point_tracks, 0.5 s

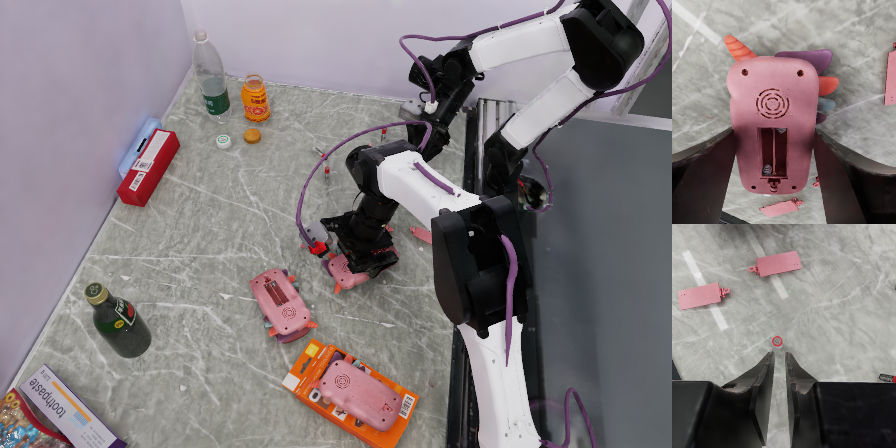R 155 -116 1047, -54 84 6, -77 -52 36, 12. L 47 67 948, -34 68 65, -49 -71 50, 67. Camera 850, 1 -59 -81
0: (444.0, 117.1, 1.040)
1: (418.1, 170.9, 1.041)
2: (405.3, 163.5, 1.053)
10: (387.6, 214.9, 0.870)
11: (349.7, 242.9, 0.970)
12: (374.0, 278.2, 0.926)

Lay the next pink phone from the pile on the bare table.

0: (443.8, 117.1, 1.040)
1: (417.9, 170.9, 1.042)
2: (405.4, 163.7, 1.053)
10: (385.1, 225.8, 0.888)
11: (351.3, 261.6, 0.972)
12: (364.4, 280.1, 0.949)
